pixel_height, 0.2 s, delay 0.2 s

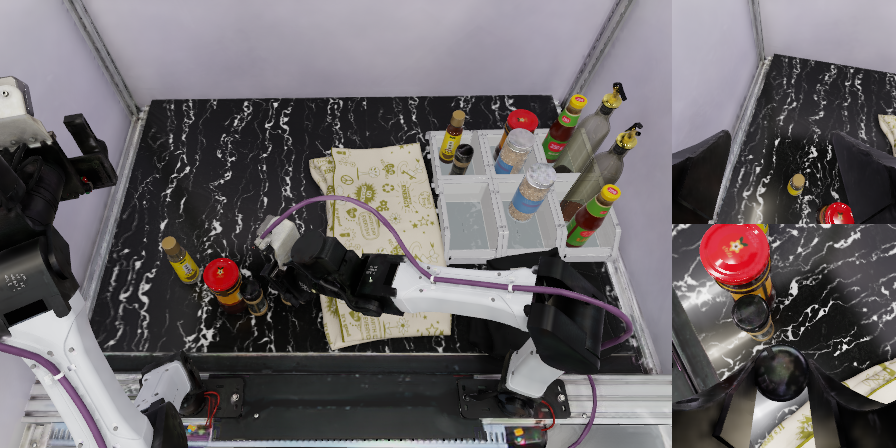R -116 797 362, -73 54 42, 49 -1 87, 40. L -372 491 409, -21 20 96, 98 -1 21, 86. Camera 953, -2 86 51, 100 2 0

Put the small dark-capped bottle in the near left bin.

R287270178501499503460 L065151463500500500500
